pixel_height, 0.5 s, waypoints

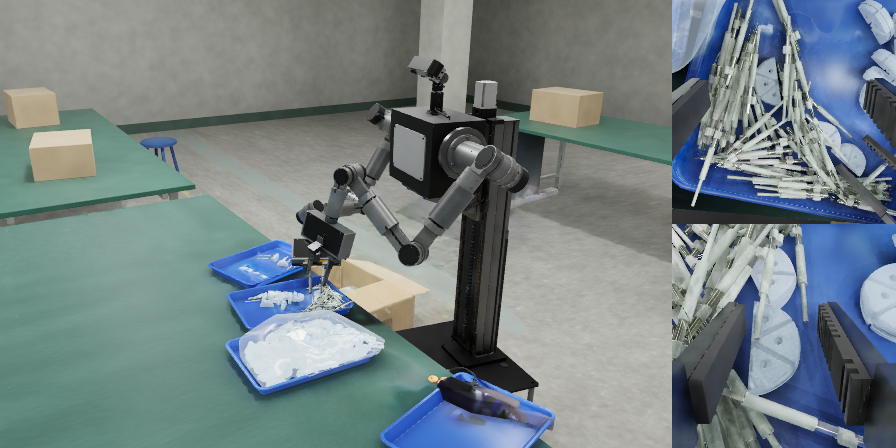R -62 840 1703, 1 63 -78, -100 0 -1, 30. L -57 736 1580, -24 97 2, -69 -19 70, 64. Camera 864, 0 34 94, 100 0 0

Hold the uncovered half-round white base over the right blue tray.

R313291018502499500501 L316276128500500500501
